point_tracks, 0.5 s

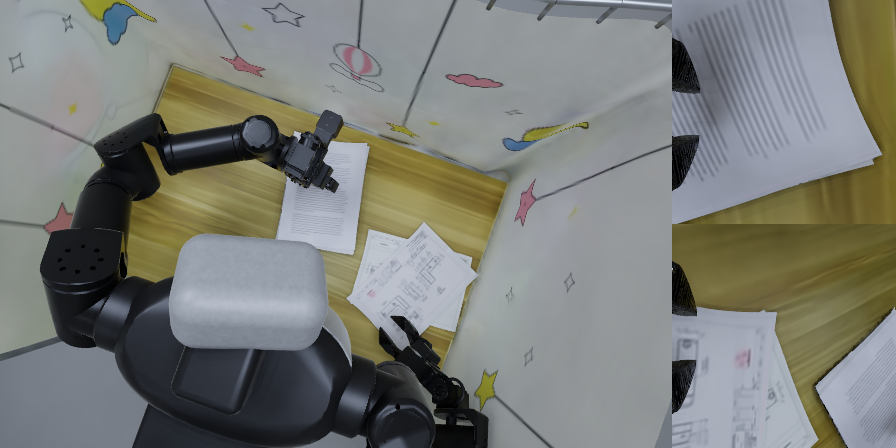R 134 260 1044, -41 -40 82, 68 -73 -2, 34. L -31 -107 1075, 17 11 98, 87 46 -20, 32. Camera 1125, 0 -7 -100
0: (414.4, 355.8, 0.946)
1: (380.9, 332.3, 1.045)
2: (395.2, 317.0, 1.044)
10: (314.3, 173.4, 0.958)
11: (332.8, 188.0, 1.070)
12: (316.0, 179.5, 1.081)

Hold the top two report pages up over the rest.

0: (413.3, 364.3, 0.944)
1: (386.7, 347.2, 1.057)
2: (401.3, 332.1, 1.058)
10: (342.5, 176.3, 0.970)
11: (354.4, 187.6, 1.087)
12: (335.7, 182.3, 1.092)
